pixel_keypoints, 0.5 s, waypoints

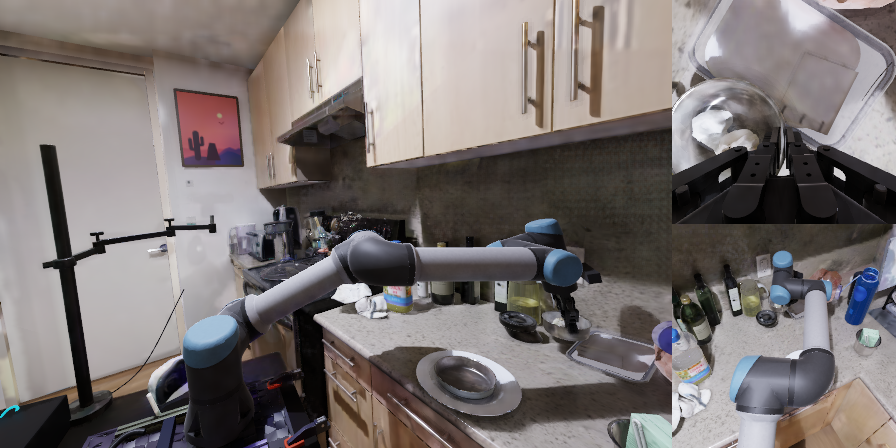R 650 282 744, 30 95 4, -41 17 -90, 5. Camera 468, -6 -99 -10

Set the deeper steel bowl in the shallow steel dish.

R727590473738650469740655478
